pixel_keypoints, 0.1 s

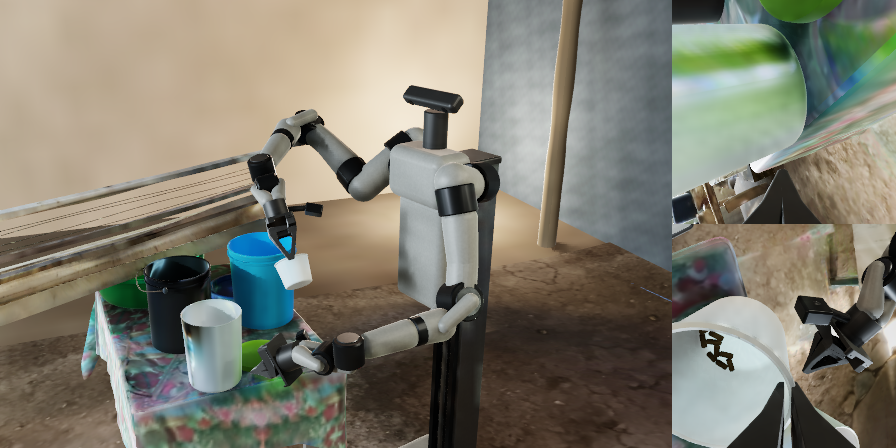R -108 74 1702, 31 93 -21, 6 -24 -97, 3. L -178 323 1591, -77 37 53, 48 88 8, 0. Base. Camera 912, 0 -94 -34

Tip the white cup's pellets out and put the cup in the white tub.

R439473506454543502454541506 L460695500 B500500501
